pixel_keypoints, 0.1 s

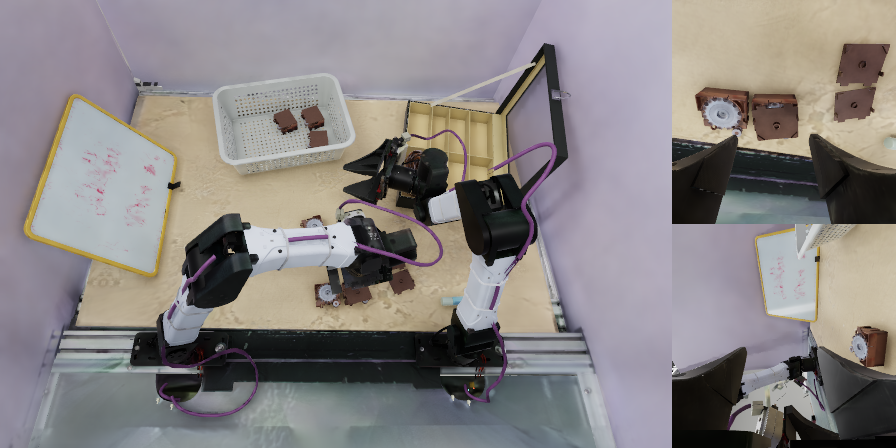R 31 -108 979, -94 -29 18, 1 52 85, 78. L 48 128 949, -6 16 98, 97 -22 10, 78. Camera 975, 4 -46 -89

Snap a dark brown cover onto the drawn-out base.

R566452485516412470512448476 L530581499543569501500592498
